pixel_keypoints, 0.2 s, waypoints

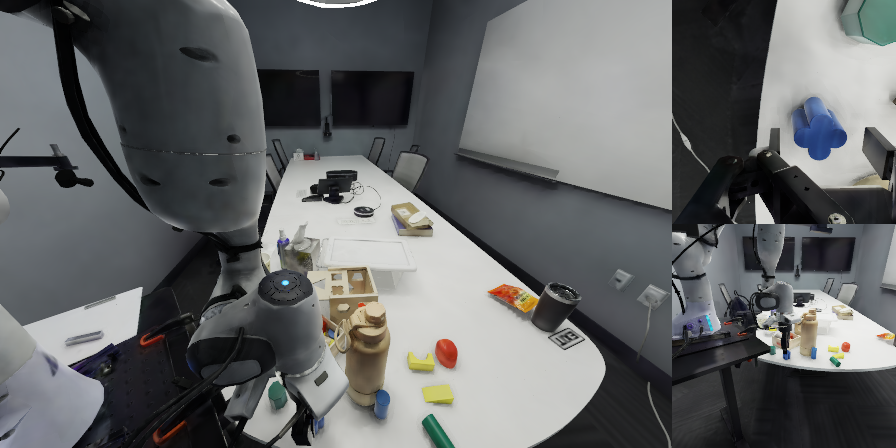R -49 387 439, 5 89 45, 5 -45 89, 67. Camera 597, -1 -89 -45

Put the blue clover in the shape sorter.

R471735514474827506480744517
